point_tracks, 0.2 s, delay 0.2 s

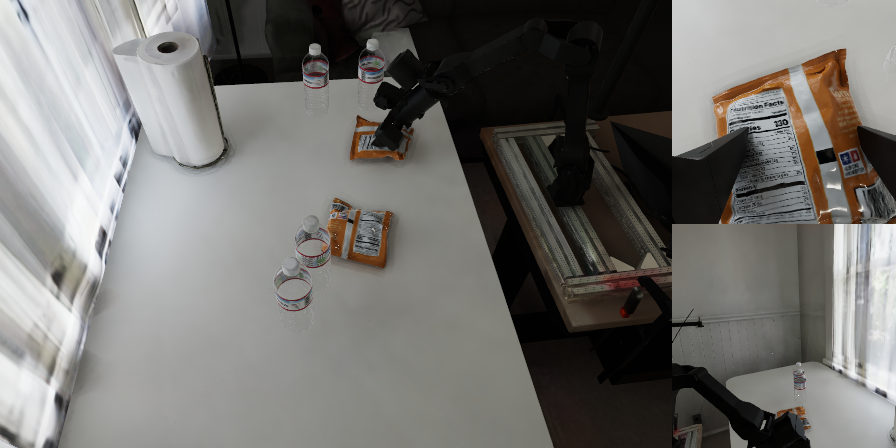R 112 -225 1214, -52 35 78, 38 -72 58, 86. Camera 848, 0 -62 -78
0: (412.9, 106.4, 1.121)
1: (374.2, 145.8, 1.184)
2: (388.4, 119.5, 1.245)

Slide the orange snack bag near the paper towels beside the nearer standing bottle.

0: (423.8, 98.5, 1.108)
1: (383.8, 138.3, 1.172)
2: (398.8, 112.2, 1.232)
